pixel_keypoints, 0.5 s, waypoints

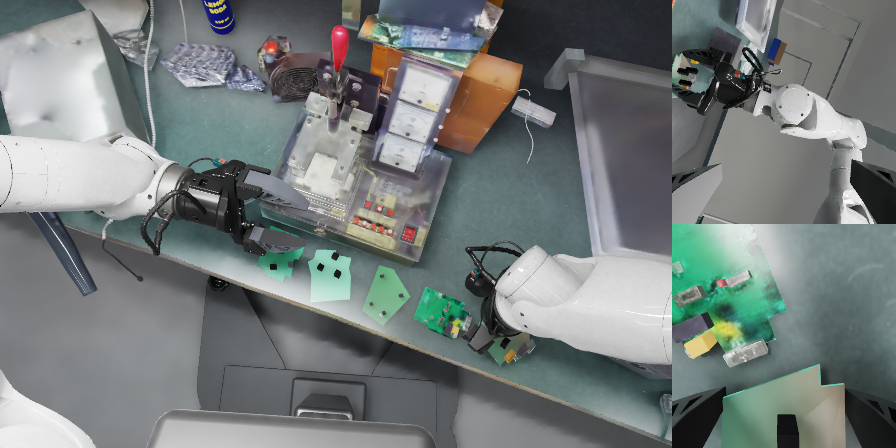R 268 173 840, 2 33 94, 72 -66 22, 69. L -50 0 659, 97 24 -9, 8 -62 -78, 89. Camera 884, 0 -29 -96

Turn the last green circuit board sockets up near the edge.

R679637507643676508671629504 L379468500463458498462536503
